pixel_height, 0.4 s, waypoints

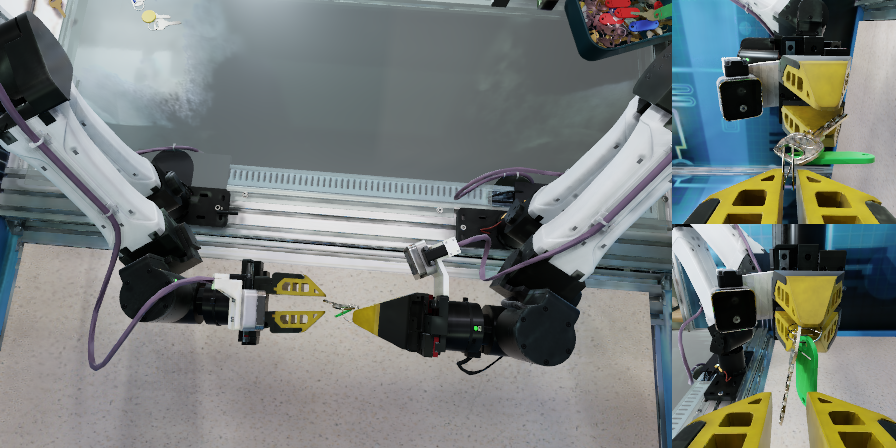R -25 544 12, 100 -3 -2, -2 1 -100, 15. L 30 518 -6, -100 1 9, 1 100 2, 5. Camera 752, 0 98 20, 100 0 0

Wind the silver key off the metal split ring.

R317302200503504501499 L357319233500498500495
